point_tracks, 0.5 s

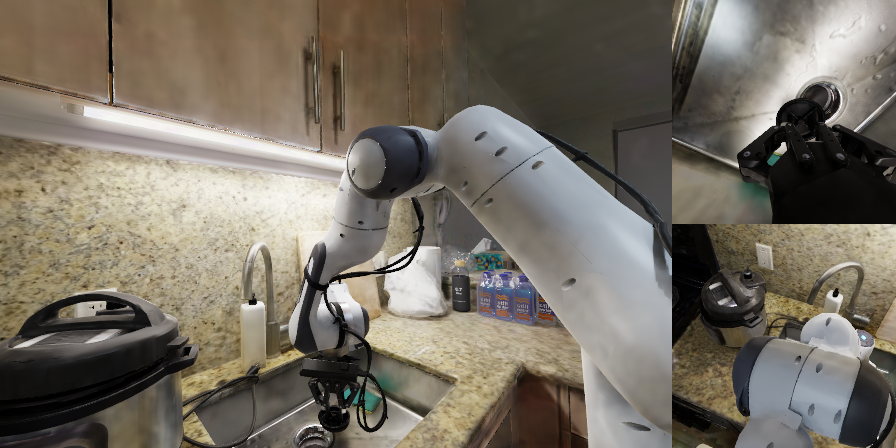R -5 501 710, 2 100 -1, -98 3 22, 27. Camera 541, -3 -100 1
0: (333.1, 369.2, 0.712)
1: (343.0, 416.5, 0.705)
2: (325.5, 414.2, 0.715)

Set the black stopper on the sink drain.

0: (312.5, 373.0, 0.706)
1: (317.6, 420.2, 0.701)
2: (310.2, 419.2, 0.706)
